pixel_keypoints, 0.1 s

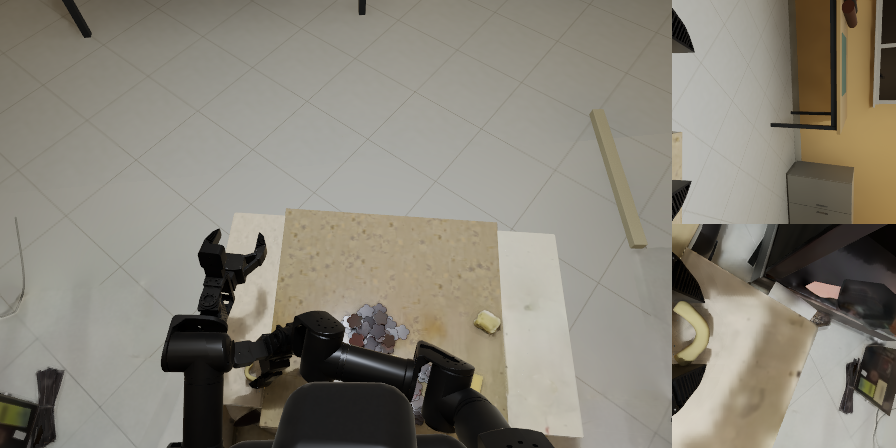R -210 369 1179, -52 56 65, -35 -83 44, 50. L -228 14 1144, 12 -72 69, 99 9 -9, 94. Camera 1244, -2 -49 -87

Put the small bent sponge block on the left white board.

R437700502417742504413706501
